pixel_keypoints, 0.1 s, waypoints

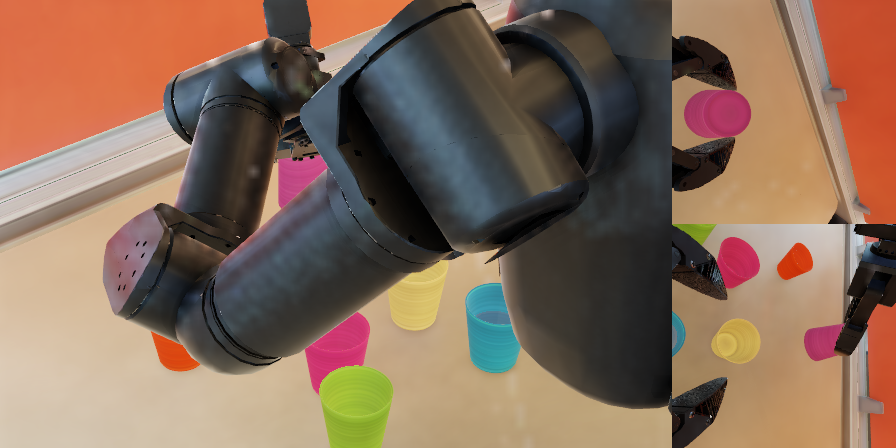R 128 18 1277, -63 38 68, 57 -37 73, 92. L -42 -86 1366, -4 14 99, 99 -16 6, 59. Camera 878, 0 -82 -57

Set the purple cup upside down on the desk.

R689469495589563501638494497 L472355506481393504450396505
